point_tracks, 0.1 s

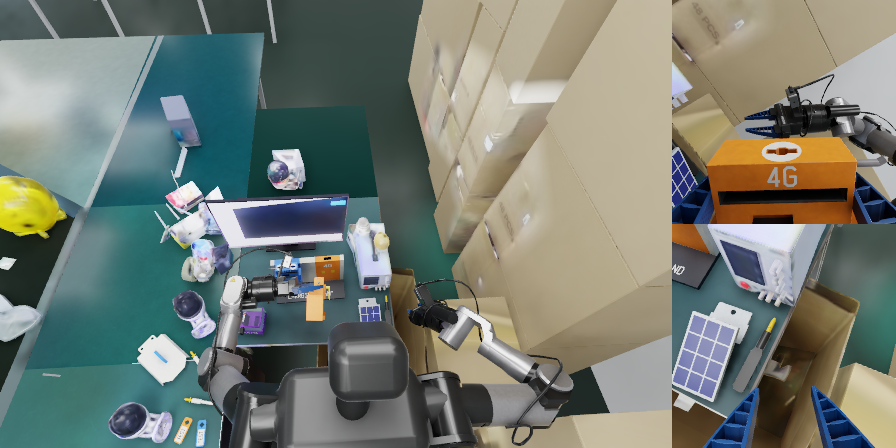R 292 313 1325, -27 2 96, 88 -39 26, 41. L -55 211 1227, 100 -9 3, 2 -6 -100, 84. Camera 1450, 0 -55 -83
0: (432.0, 315.7, 1.210)
1: (408.0, 312.2, 1.318)
2: (421.7, 304.7, 1.333)
10: (284.9, 289.2, 1.223)
11: (319.5, 287.4, 1.175)
12: (320.2, 284.2, 1.278)

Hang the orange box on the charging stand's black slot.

0: (432.1, 315.8, 1.210)
1: (407.9, 312.3, 1.317)
2: (421.8, 304.7, 1.333)
10: (267.2, 290.7, 1.220)
11: (301.4, 288.3, 1.181)
12: (303.2, 285.3, 1.267)
